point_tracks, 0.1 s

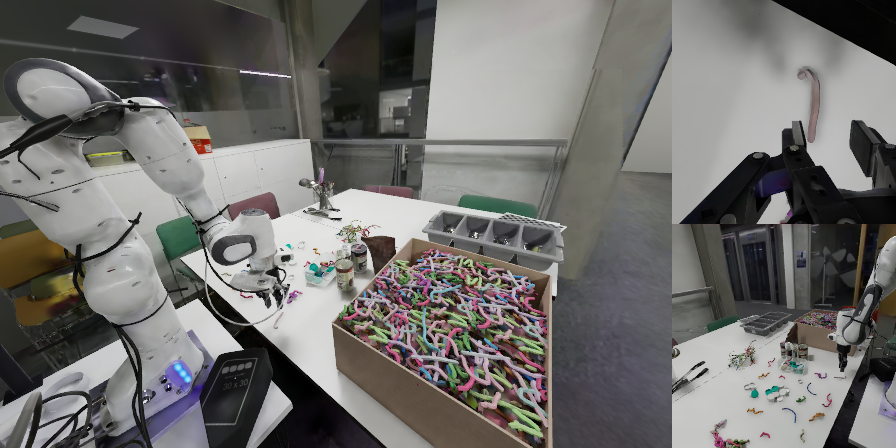R -210 276 801, 6 91 41, -97 -5 25, 37. Camera 641, -7 -91 -41
0: (268.0, 276.1, 0.751)
1: (282.0, 306.1, 0.793)
2: (267.0, 303.8, 0.808)

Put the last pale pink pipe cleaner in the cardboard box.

0: (268.6, 282.1, 0.759)
1: (282.7, 311.3, 0.801)
2: (267.8, 309.1, 0.815)
